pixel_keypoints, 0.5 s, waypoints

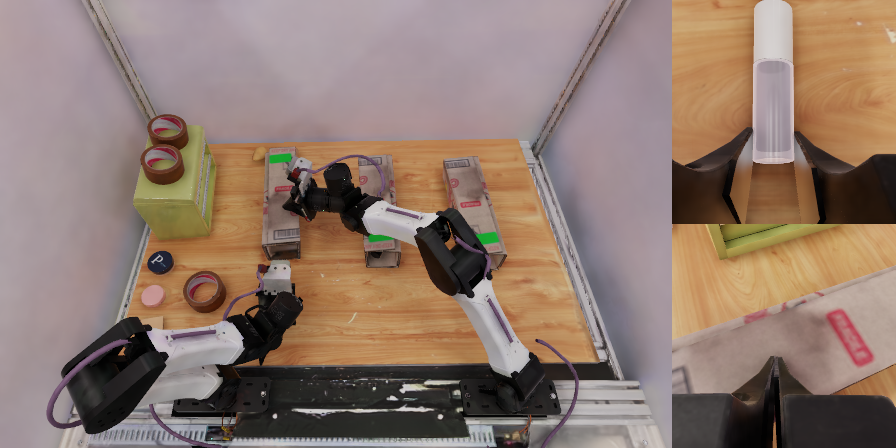R -127 -49 1044, -91 -10 40, 31 -80 51, 0. L -133 190 994, 1 -36 93, 100 3 0, 28. Camera 951, -2 -55 -83

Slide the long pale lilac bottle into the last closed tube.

R494484509451484512454475512 L441650495449602492441603491
